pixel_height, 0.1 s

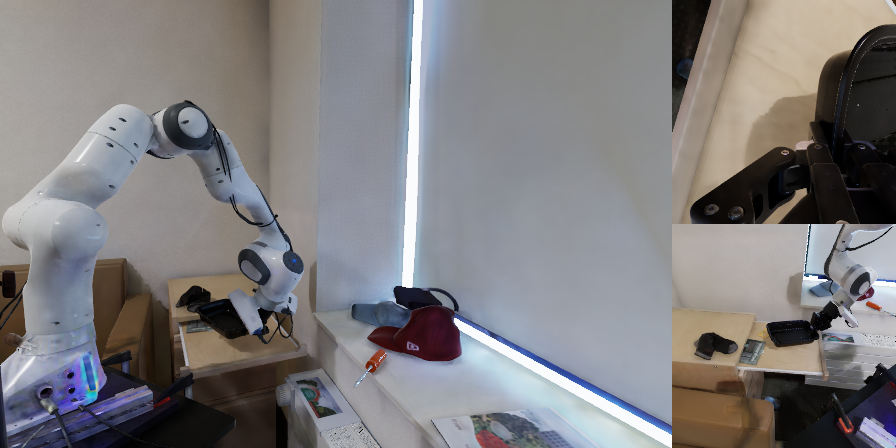R -275 495 1136, -48 76 44, -59 -65 48, 13. Camera 530, 0 13 99, 100 -3 0

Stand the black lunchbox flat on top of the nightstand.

R244318077499500503501
